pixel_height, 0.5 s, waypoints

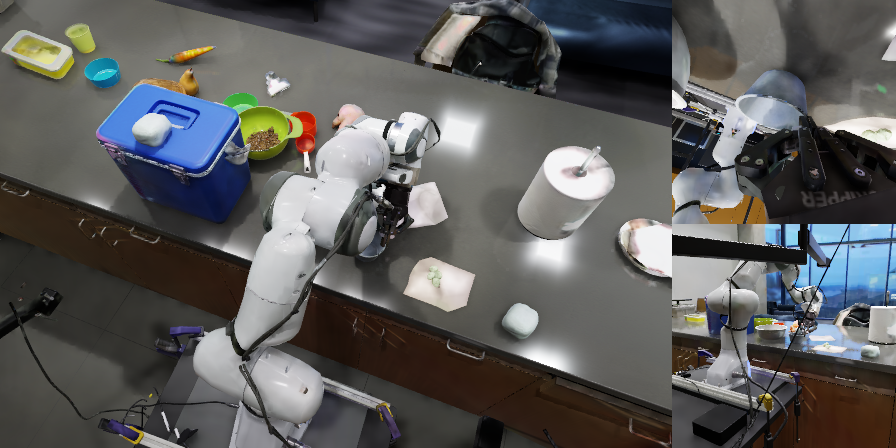R 133 1086 595, -22 67 -71, 96 27 -4, 5. Camera 1141, 0 86 52, 100 0 0

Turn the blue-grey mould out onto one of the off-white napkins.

R385240053502500498528
